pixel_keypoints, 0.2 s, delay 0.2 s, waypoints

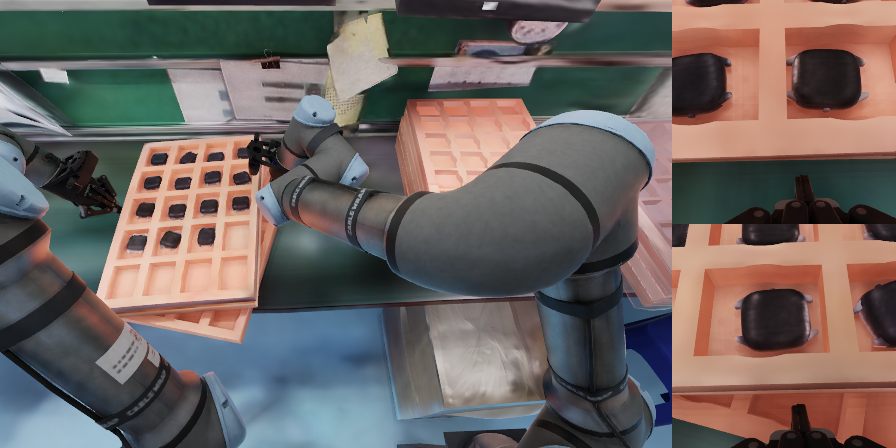R -176 -59 859, -45 52 73, -8 -84 54, 0. L -559 -33 851, 42 47 78, 7 84 -54, 0. Camera 768, 2 -54 -84

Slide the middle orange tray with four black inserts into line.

R449428508434474507434465506 L241448505287491502291478507
